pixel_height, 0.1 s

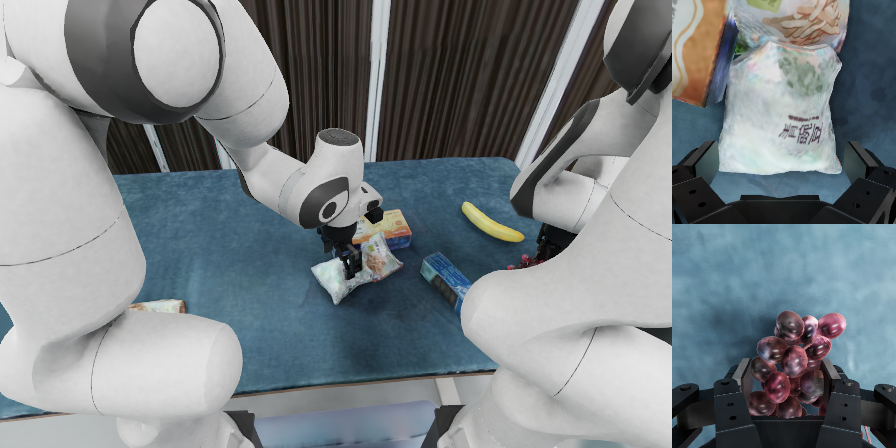R 476 704 570, -1 100 1, -12 0 -99, 45. L 5 680 566, 0 100 0, 53 0 -85, 85. Camera 749, 0 70 71, 100 0 0

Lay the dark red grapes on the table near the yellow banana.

R541270031499501498477 L340264059499500500501
